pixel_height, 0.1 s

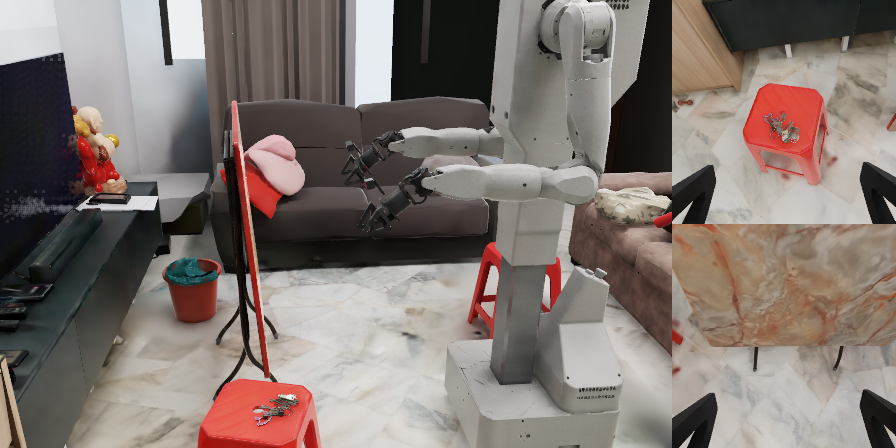R 37 592 2127, -78 63 1, -10 -15 98, 89. L 78 576 1542, -79 60 -15, -8 15 99, 89. Base. Camera 1092, 0 34 94, 100 0 0

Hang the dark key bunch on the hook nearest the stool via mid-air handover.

B510500500
